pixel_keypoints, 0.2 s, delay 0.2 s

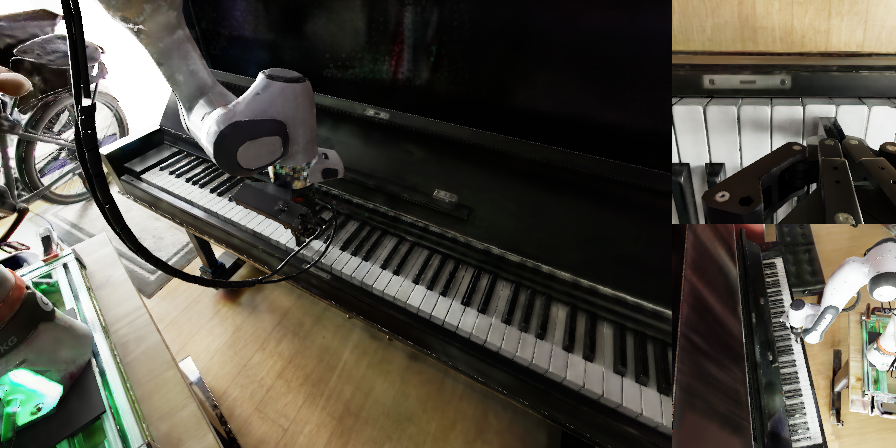R -76 36 712, 0 73 69, -85 -36 38, 1. Camera 530, -4 -72 -70

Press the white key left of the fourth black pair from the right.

R461467502470532505464528502
